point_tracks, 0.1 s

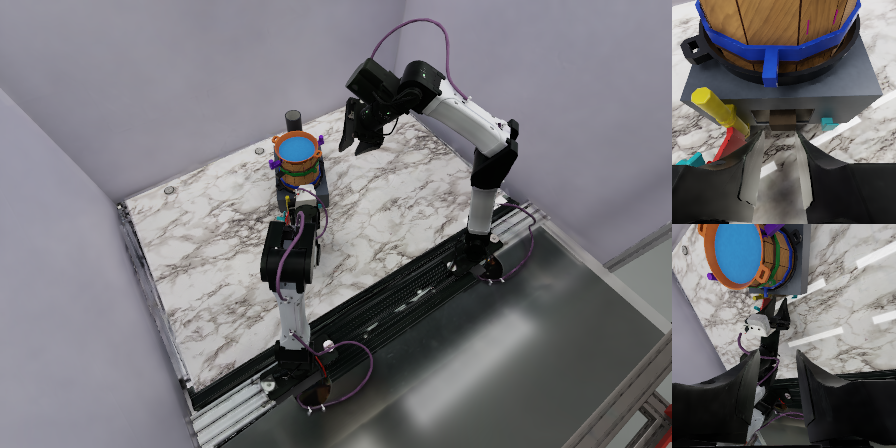R 37 -199 857, -44 8 90, 90 8 43, 42. L -103 -42 1092, -14 -65 74, 99 -11 8, 35. Camera 940, 0 -53 -85
0: (376.6, 129.4, 0.749)
1: (339.7, 143.0, 0.843)
2: (361.5, 147.5, 0.870)
10: (306.8, 236.3, 1.003)
11: (312.7, 210.0, 1.095)
12: (295.5, 211.9, 1.090)

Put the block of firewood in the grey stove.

0: (376.7, 129.3, 0.749)
1: (339.8, 142.9, 0.843)
2: (361.7, 147.5, 0.870)
10: (307.5, 237.3, 0.996)
11: (313.1, 210.2, 1.086)
12: (295.9, 212.2, 1.082)
